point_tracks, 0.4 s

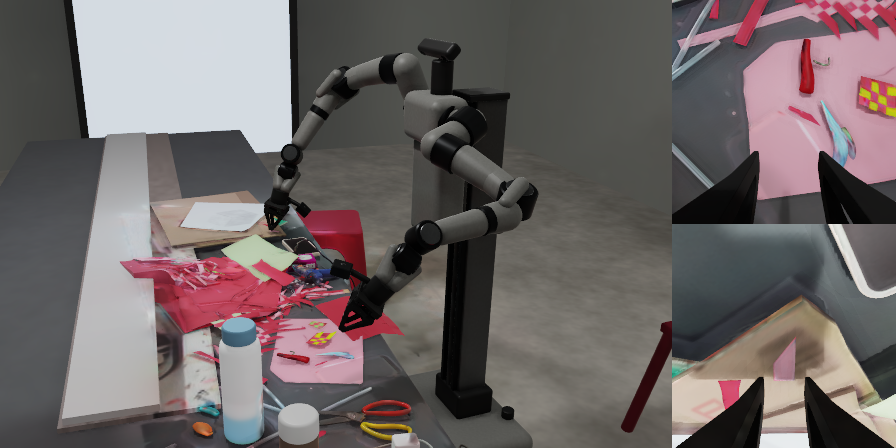R -210 5 2304, -25 89 39, -25 34 -91, 25. L 21 212 1495, -63 68 37, 17 -34 93, 38. Camera 841, 0 -94 -34
0: (280.6, 193.0, 2.257)
1: (275.1, 223.4, 2.325)
2: (270.5, 228.0, 2.284)
10: (382.2, 286.5, 1.451)
11: (347.6, 316.4, 1.521)
12: (343.4, 329.0, 1.468)

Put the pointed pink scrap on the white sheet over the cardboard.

0: (280.6, 187.1, 2.248)
1: (275.1, 217.7, 2.316)
2: (270.5, 222.3, 2.274)
10: (382.2, 286.5, 1.450)
11: (347.6, 316.3, 1.522)
12: (343.3, 329.2, 1.467)
